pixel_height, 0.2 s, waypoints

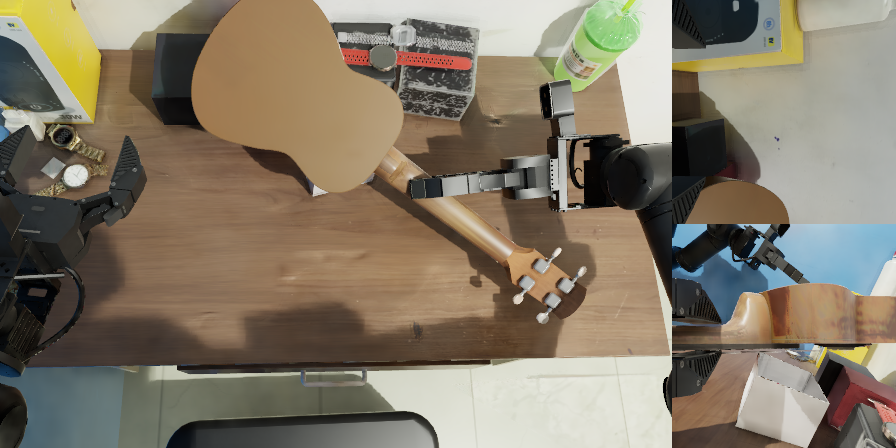R 159 760 298, -99 15 -8, 11 90 42, 26. L -258 642 318, 8 27 96, 100 1 -8, 108. Camera 867, 5 95 30, 100 -6 0

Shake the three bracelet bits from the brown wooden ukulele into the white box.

R415190109470502519474 L085128225499501500500
